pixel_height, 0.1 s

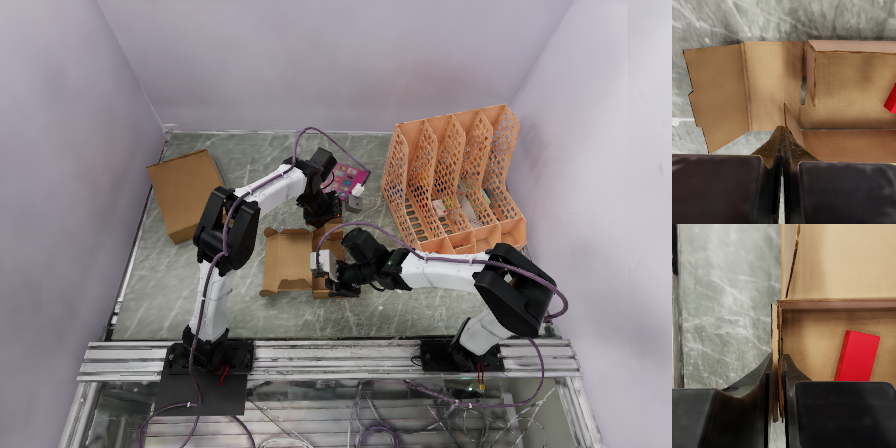R 22 899 345, -73 69 -3, -4 1 100, 8. L -10 892 541, 39 92 0, 3 -2 -100, 0. Camera 943, 3 85 52, 100 -4 0

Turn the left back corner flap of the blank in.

R331292044500500500492 L322228050500500500500
